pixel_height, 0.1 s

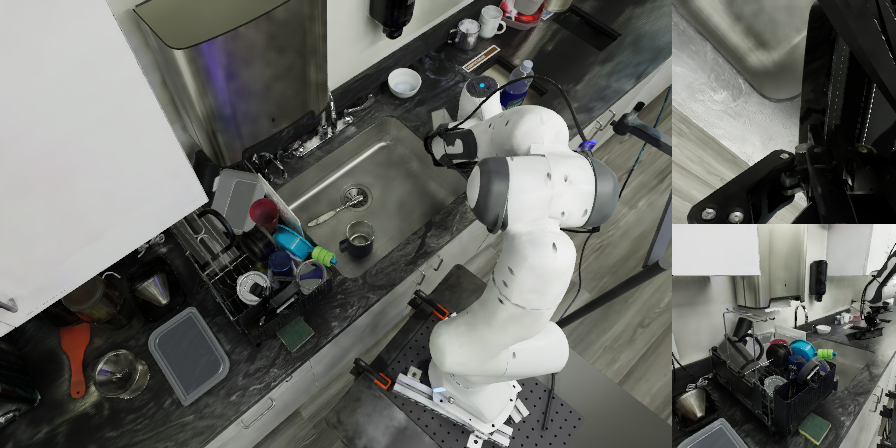R 383 1109 797, 17 97 15, -3 -15 99, 9. Camera 1251, 0 89 45, 100 1 0

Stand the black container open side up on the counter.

R476155132519516504491
